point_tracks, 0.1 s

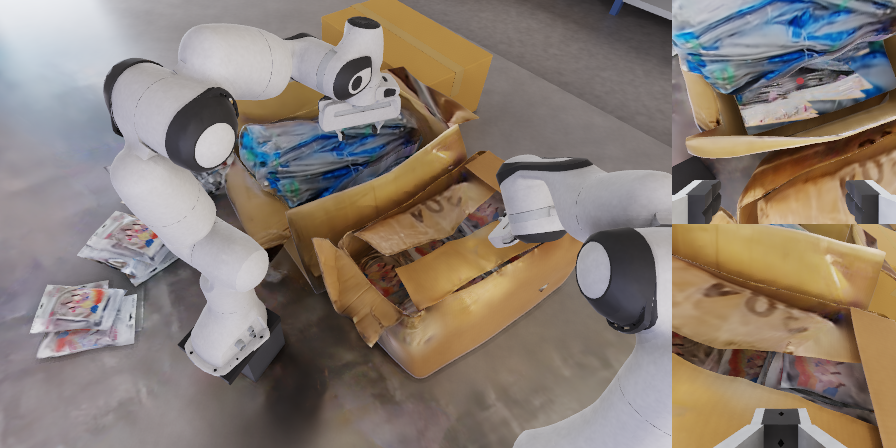R 438 -18 1121, -25 8 96, 69 -68 24, 0. L 58 -233 1101, 0 63 78, 95 -24 19, 76. Camera 1257, 0 -62 -78
0: (537.8, 212.3, 1.005)
1: (503.0, 219.9, 1.118)
2: (507.6, 214.6, 1.123)
10: (360.8, 91.5, 1.007)
11: (376.6, 128.6, 1.109)
12: (340.7, 136.0, 1.092)

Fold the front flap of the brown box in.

0: (522.9, 212.4, 0.945)
1: (492.4, 224.6, 1.060)
2: (495.9, 217.8, 1.064)
10: (360.8, 91.5, 1.007)
11: (376.8, 128.5, 1.110)
12: (340.5, 136.1, 1.092)
